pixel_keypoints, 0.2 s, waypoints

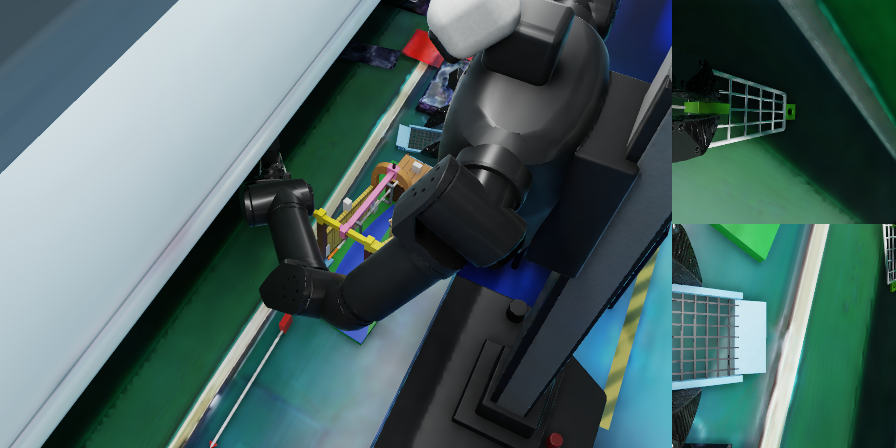R 217 -209 1662, -69 29 67, 19 -81 55, 84. L -148 -105 1560, -10 -19 98, 99 -12 8, 9. Camera 1265, 0 -56 -83

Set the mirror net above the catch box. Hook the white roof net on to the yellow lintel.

R626337482584386484586343478 L441426487446416487437418488
